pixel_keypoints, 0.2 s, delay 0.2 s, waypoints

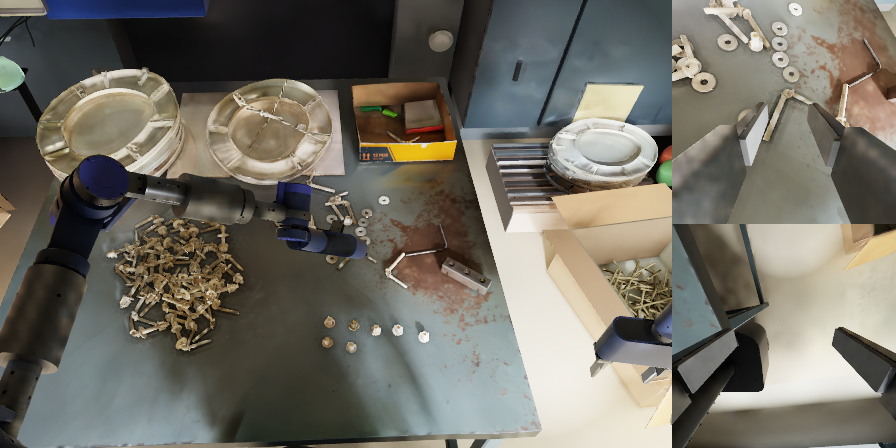R 549 288 1015, -1 63 78, 99 10 -8, 90. L 26 59 1266, 35 13 93, 92 11 -37, 37. Camera 1086, 0 -63 -77

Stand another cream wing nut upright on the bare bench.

R811681500753717500812728500 L487500558517494550501483547
